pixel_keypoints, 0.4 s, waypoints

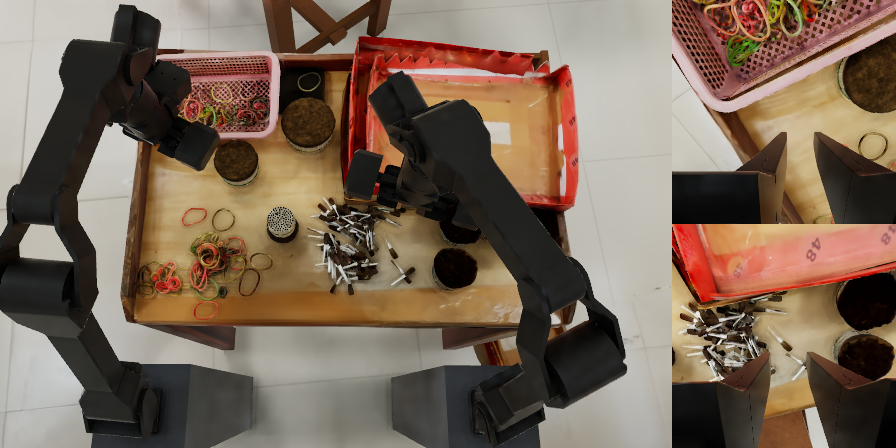R 107 -26 788, -1 26 97, 96 27 -7, 23. L -259 -127 845, 2 20 98, 89 44 -11, 18. Camera 882, 2 -30 -95

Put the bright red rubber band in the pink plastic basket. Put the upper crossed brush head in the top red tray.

R582527534560544530578572524 L315404514346460508332438510
